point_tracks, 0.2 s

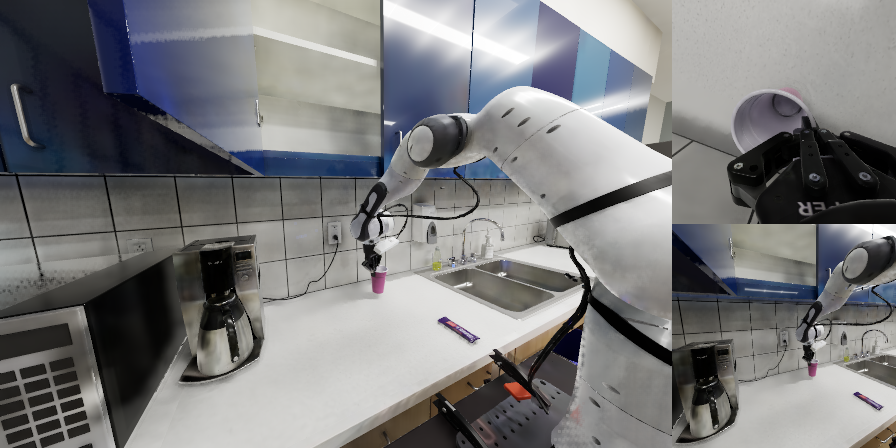R 181 241 904, 14 96 24, -73 26 -63, 3. Camera 497, -4 -99 -13
0: (371.3, 250.9, 0.875)
1: (375.0, 273.0, 0.911)
2: (372.1, 275.1, 0.897)

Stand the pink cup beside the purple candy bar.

0: (371.9, 248.9, 0.868)
1: (375.8, 271.4, 0.902)
2: (373.3, 273.2, 0.890)
